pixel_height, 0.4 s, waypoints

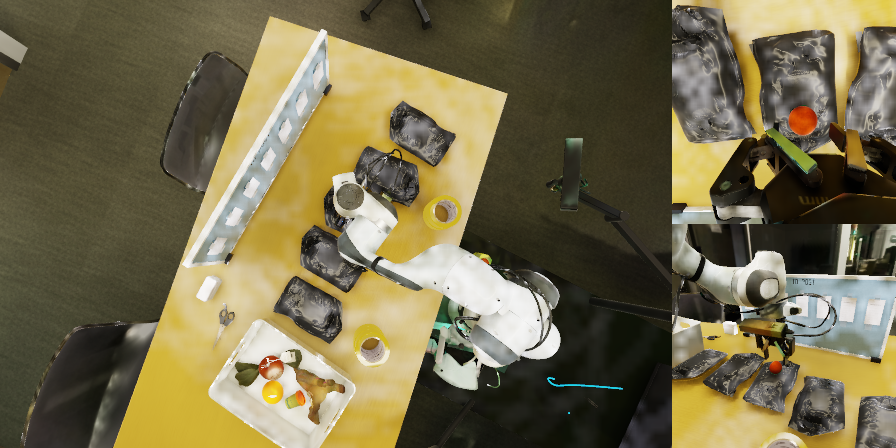R 40 1326 132, 1 100 0, -53 1 -85, 73. Camera 1432, 0 100 7, 100 0 0

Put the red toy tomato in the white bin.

R349211072500499501496
